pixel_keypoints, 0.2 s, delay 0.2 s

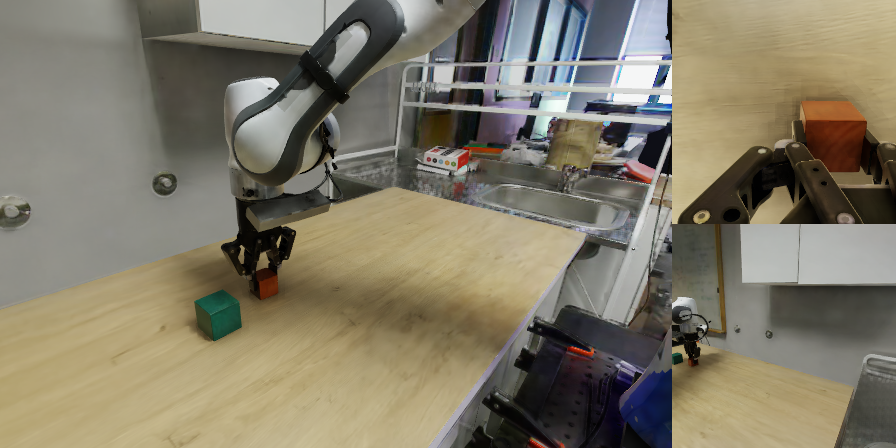R -136 105 659, -2 93 37, -74 23 -63, 39. Camera 370, 2 -93 -37

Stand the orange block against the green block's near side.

R440478418447573406437578441
